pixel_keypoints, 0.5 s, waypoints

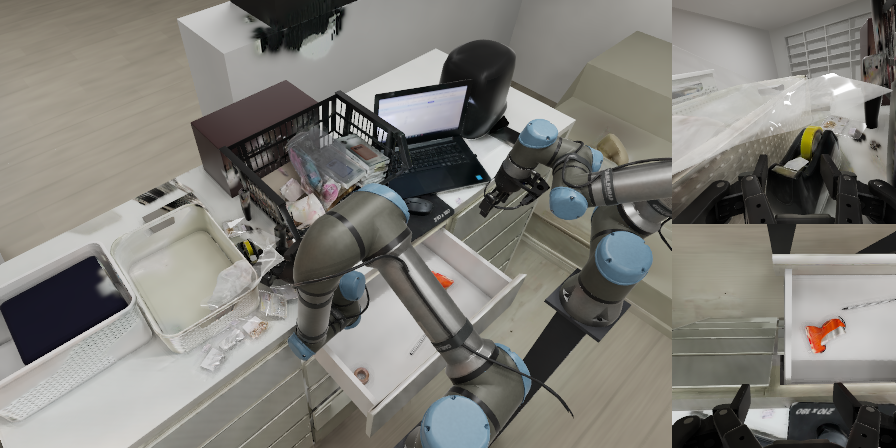R 455 -47 1356, -9 57 82, -76 49 -42, 84. L -226 98 1299, -89 -20 41, 45 -53 71, 58. Camera 1538, 0 -65 -76

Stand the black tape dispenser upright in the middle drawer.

R671437500665465499645488501 L458572495435538504414562503
